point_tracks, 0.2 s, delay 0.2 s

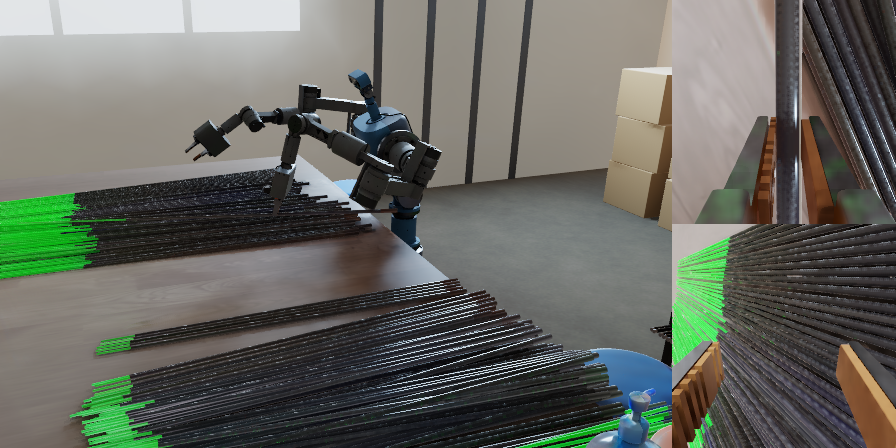R -601 -291 2567, -80 59 9, 50 58 64, 45. L -193 -40 1972, -25 91 34, 11 -32 94, 9. Base. Camera 770, 0 -94 -34
0: (214.5, 137.0, 2.556)
1: (186.8, 149.2, 2.546)
2: (196.9, 159.3, 2.588)
10: (284.2, 176.5, 1.932)
11: (276.9, 210.0, 1.986)
12: (275.0, 212.8, 1.959)
base: (0.000, 0.000, 0.000)

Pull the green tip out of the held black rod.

0: (214.5, 137.0, 2.557)
1: (186.7, 149.1, 2.546)
2: (197.0, 159.4, 2.589)
10: (270.2, 183.5, 1.990)
11: (260.5, 216.8, 2.031)
12: (260.8, 218.7, 2.012)
